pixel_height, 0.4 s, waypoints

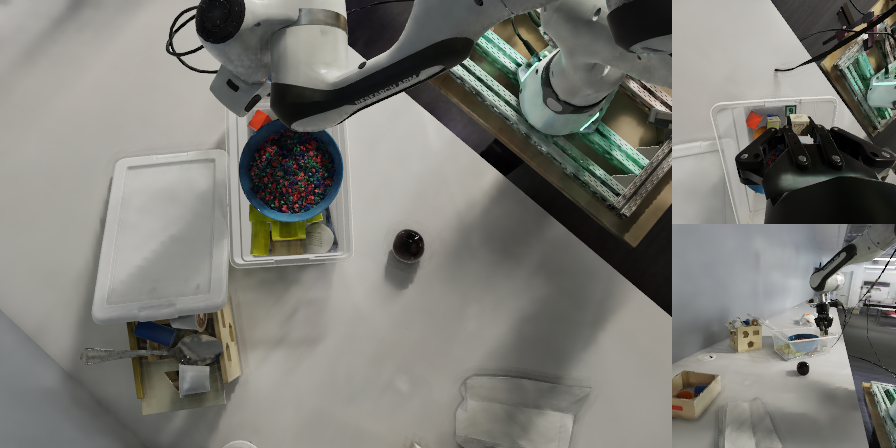R -54 1090 365, 23 97 6, 97 -23 5, 31. Camera 1204, 0 99 13, 100 0 0

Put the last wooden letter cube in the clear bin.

R306099068500500502469
